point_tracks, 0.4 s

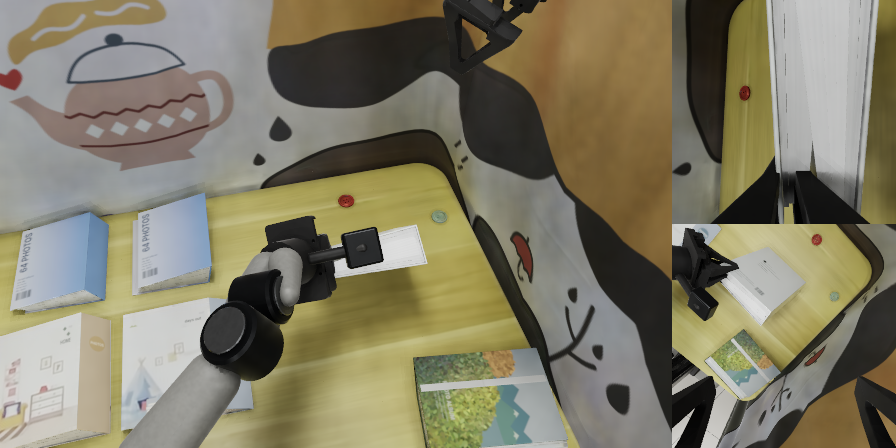R 141 -179 560, -20 50 84, 55 -65 52, 89. L -15 40 790, 37 -6 93, 22 98 -2, 6. Camera 791, 0 -62 -78
0: (545.0, -79.9, 0.459)
1: (457.2, 66.4, 0.532)
2: (505.2, 11.1, 0.588)
10: (284.6, 264.9, 0.679)
11: (327.0, 262.8, 0.790)
12: (322.9, 244.3, 0.790)

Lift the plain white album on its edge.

0: (545.2, -79.6, 0.459)
1: (457.0, 67.0, 0.532)
2: (505.6, 11.2, 0.589)
10: (305.0, 246.7, 0.665)
11: (340.0, 255.2, 0.777)
12: (334.4, 241.4, 0.780)
